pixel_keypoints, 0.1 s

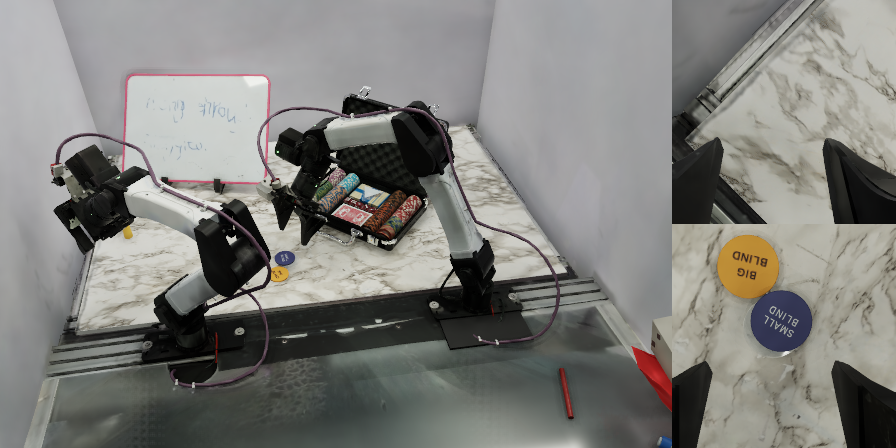R -102 18 1328, -47 88 10, -71 -44 55, 74. L -494 29 1173, -62 25 74, 57 -51 65, 61. Camera 928, 0 -78 -63

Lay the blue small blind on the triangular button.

R480445501472527500444499503 L281499500279505502244538498
